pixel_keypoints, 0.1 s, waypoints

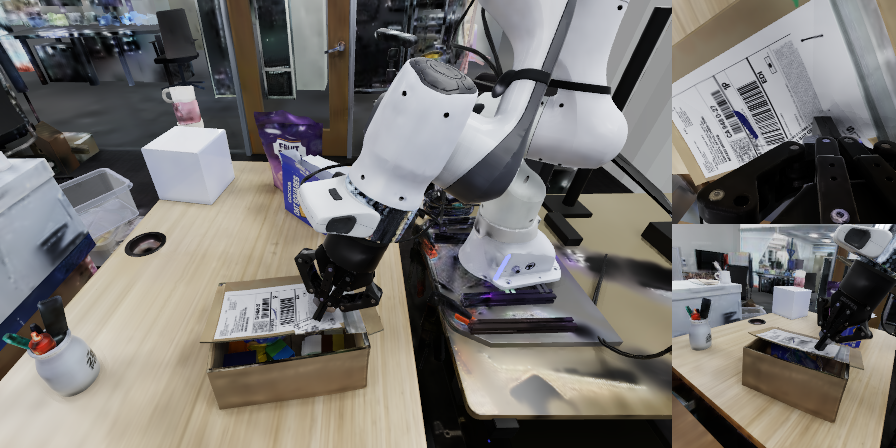R -22 127 489, -35 78 52, 88 47 -12, 0. Camera 537, 0 -80 -60

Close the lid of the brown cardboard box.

R513548503474630504488642503
